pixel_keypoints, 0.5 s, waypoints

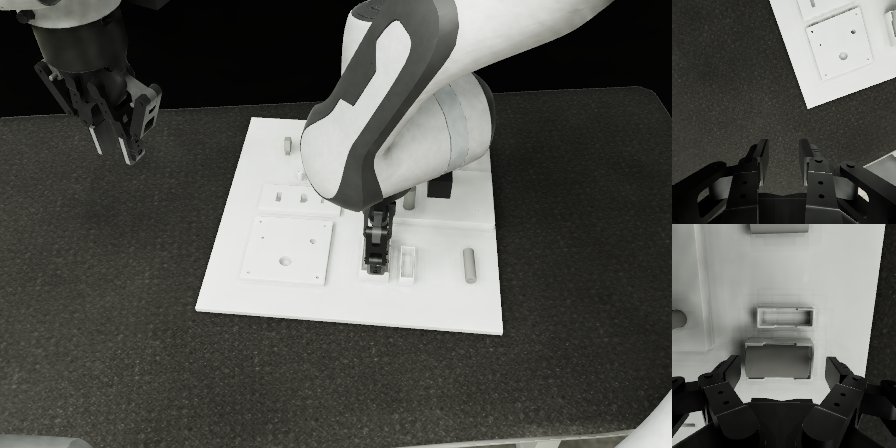R 54 25 865, 2 69 73, -11 72 -68, 73. L -223 -85 690, 1 67 74, 90 32 -30, 27. Camera 706, -1 -67 -74

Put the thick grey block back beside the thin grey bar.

R544429507542492506538569511 L249223502302387501265368501
